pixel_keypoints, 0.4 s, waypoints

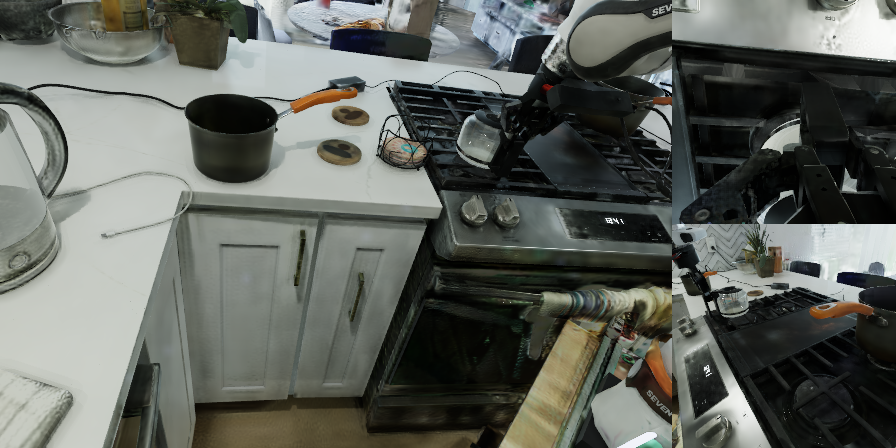R 362 -165 853, -19 61 77, -98 -3 -22, 26. Camera 469, 15 -77 -62

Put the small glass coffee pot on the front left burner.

R709299514680373513671371520
